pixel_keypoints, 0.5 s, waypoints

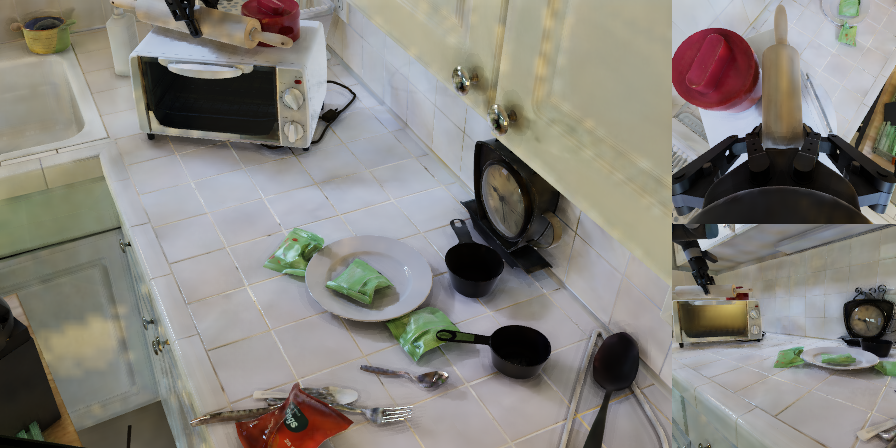R -260 -398 1566, 30 84 45, -51 54 -67, 55. Camera 903, -1 -78 -62

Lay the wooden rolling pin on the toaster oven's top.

R349133505377209497366218514
